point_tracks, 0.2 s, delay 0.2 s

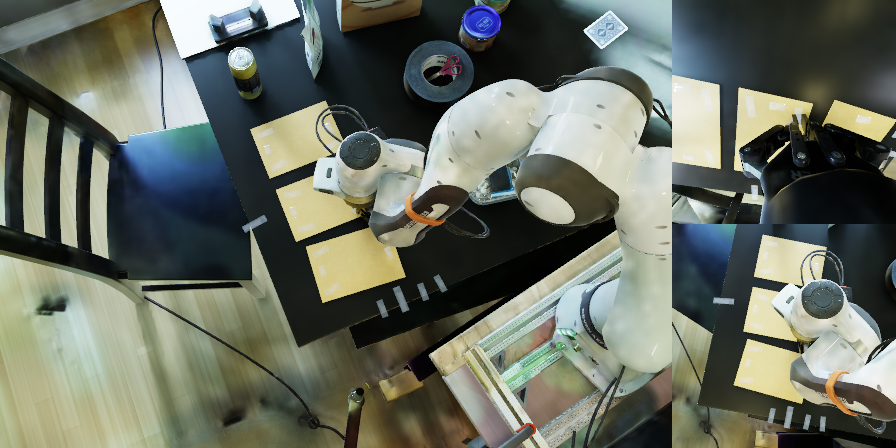R 49 -38 1418, 2 25 97, 59 78 -21, 13. Camera 1383, -1 -25 -97
0: (359.1, 190.3, 1.301)
1: (353.9, 200.7, 1.421)
2: (362.7, 212.3, 1.414)

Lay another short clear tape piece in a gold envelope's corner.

0: (359.1, 190.5, 1.302)
1: (354.9, 202.2, 1.421)
2: (361.7, 211.1, 1.415)
